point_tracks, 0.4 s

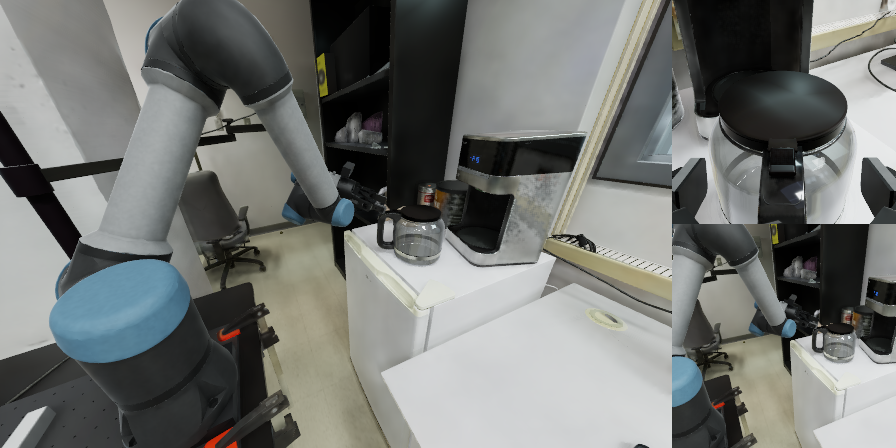R 150 -61 674, 93 36 -5, -21 42 -88, 85. Camera 416, -7 -91 -42
0: (348.1, 191.1, 0.679)
1: (383.8, 199.3, 0.720)
2: (383.5, 210.7, 0.627)

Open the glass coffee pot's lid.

0: (347.6, 189.7, 0.676)
1: (383.4, 197.9, 0.717)
2: (383.3, 209.1, 0.625)
